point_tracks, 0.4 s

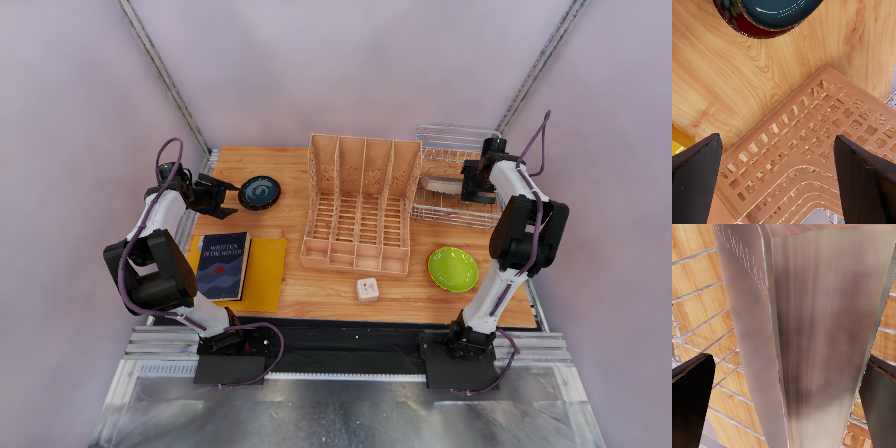R 430 -133 938, 26 7 96, -14 99 -3, 82. L -314 -76 862, 27 -14 95, 28 -94 -21, 60. Camera 855, -1 -51 -86
0: (471.5, 176.1, 0.823)
1: (465.8, 169.5, 0.940)
2: (462.2, 199.3, 0.937)
10: (206.8, 201.8, 0.748)
11: (236.9, 186.9, 0.854)
12: (231.8, 211.6, 0.871)

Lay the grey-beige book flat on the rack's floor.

0: (477.3, 167.2, 0.778)
1: (472.1, 167.6, 0.898)
2: (469.8, 197.8, 0.880)
10: (206.8, 201.8, 0.748)
11: (236.9, 186.7, 0.854)
12: (231.7, 211.6, 0.871)
